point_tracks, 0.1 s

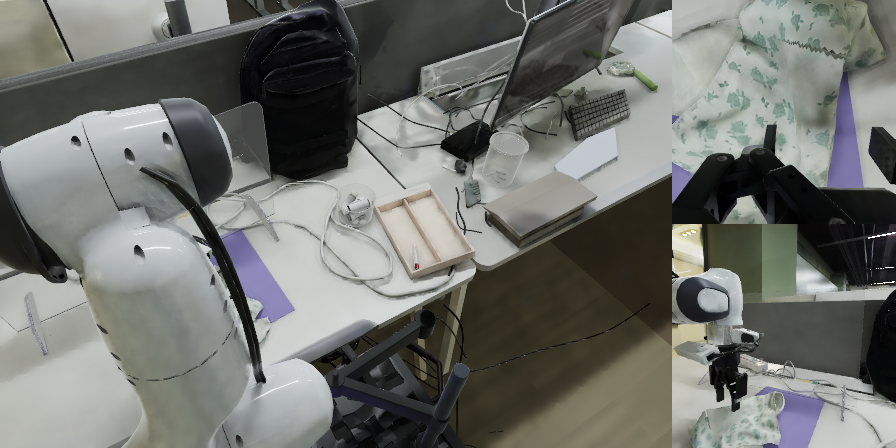R -313 224 1019, 1 67 74, -95 25 -21, 70. Camera 981, 0 -67 -75
0: (181.9, 294.4, 0.930)
1: (216.2, 318.3, 1.028)
2: (175.5, 330.1, 1.010)

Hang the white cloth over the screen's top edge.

0: (183.4, 298.1, 0.943)
1: (217.1, 321.3, 1.041)
2: (177.1, 333.0, 1.023)
